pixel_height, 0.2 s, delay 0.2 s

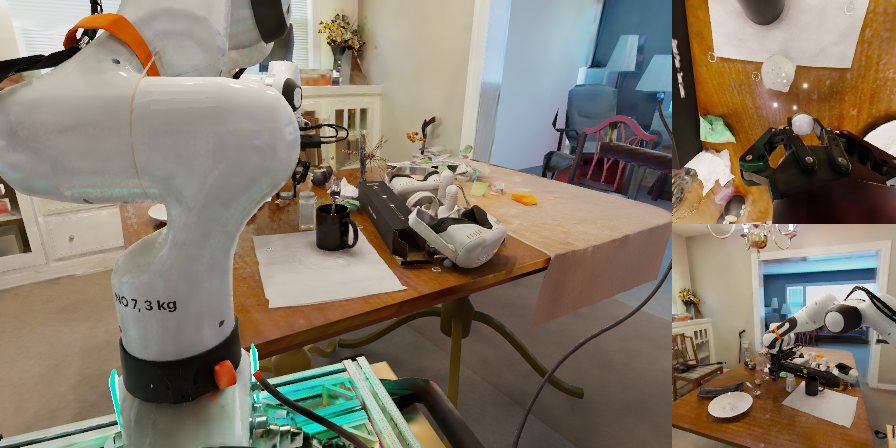R -138 335 1120, -2 100 -1, -95 -2 -30, 42. Camera 416, 0 35 94, 100 -1 0

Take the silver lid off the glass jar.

R286210030501503499459
